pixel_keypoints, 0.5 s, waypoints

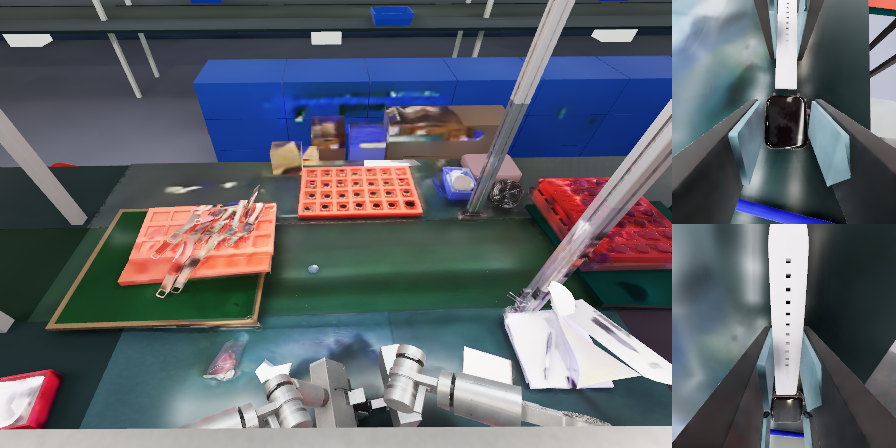R 134 429 778, 0 68 73, 16 72 -68, 17. L 54 433 762, 56 49 67, 18 71 -68, 34. Base. Camera 876, 0 -69 -73

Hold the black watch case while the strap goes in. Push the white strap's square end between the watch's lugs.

R560739503551754498555773505 L494760499525787503521754496 B499500500
